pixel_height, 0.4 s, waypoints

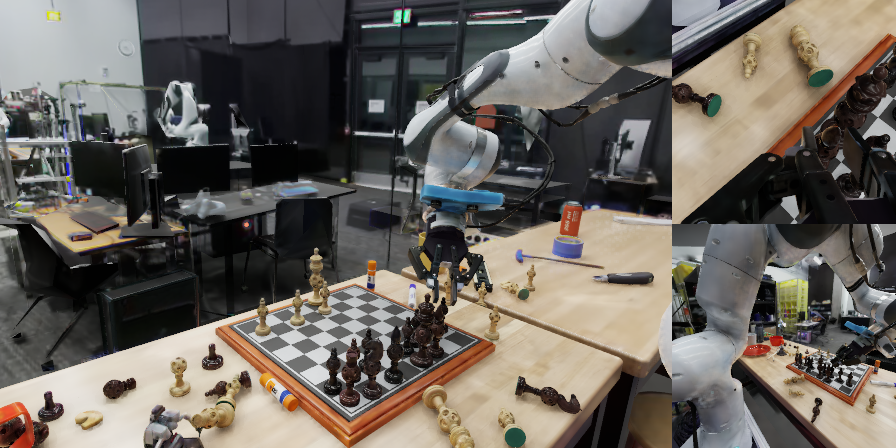R 197 290 672, -12 67 -74, -99 -7 11, 23. Camera 412, 1 24 97, 100 -3 0

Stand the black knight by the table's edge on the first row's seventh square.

R481287149520462508501
